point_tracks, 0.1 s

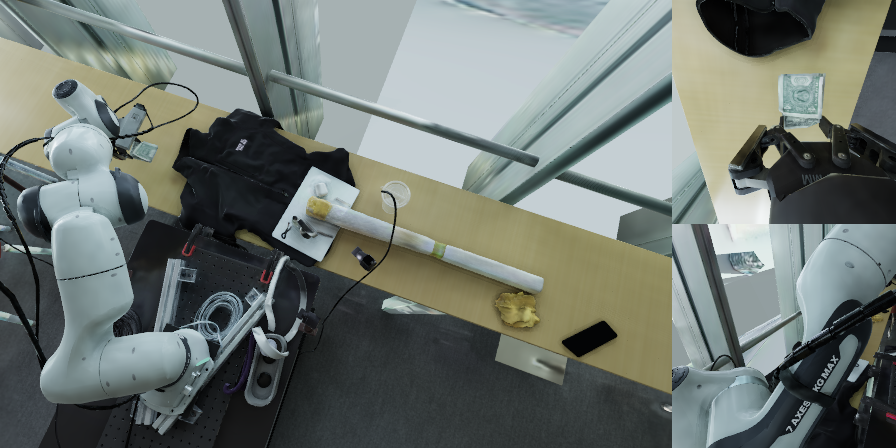R -722 -267 1289, 0 27 96, -26 93 -27, 65. Camera 1270, 0 -26 -96
0: (113.8, 131.5, 1.173)
1: (138.4, 138.8, 1.300)
2: (128.7, 159.5, 1.277)

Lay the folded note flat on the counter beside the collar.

0: (119.9, 137.1, 1.213)
1: (143.1, 143.5, 1.339)
2: (133.9, 163.7, 1.317)
